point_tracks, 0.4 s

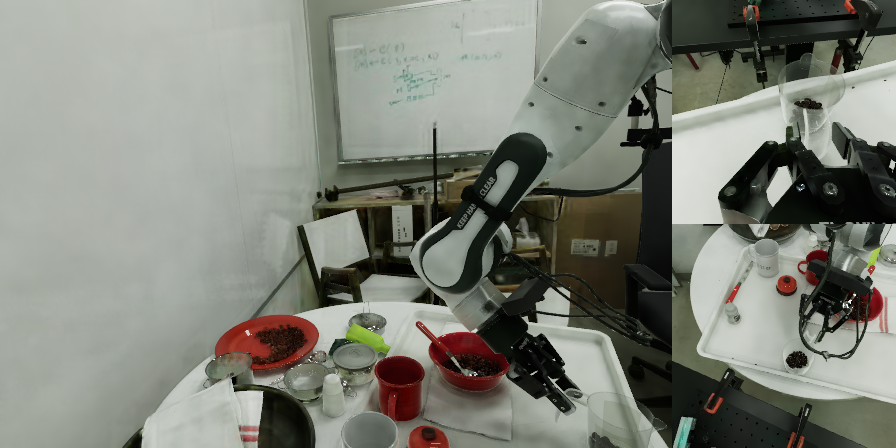R 371 279 607, 61 70 -37, -68 23 -70, 37. Camera 520, -7 -97 -24
0: (510.4, 338.1, 0.651)
1: (573.5, 389.7, 0.627)
2: (564.4, 409.5, 0.587)

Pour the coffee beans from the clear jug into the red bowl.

0: (511.1, 333.5, 0.650)
1: (571.3, 391.4, 0.613)
2: (568.0, 398.2, 0.599)
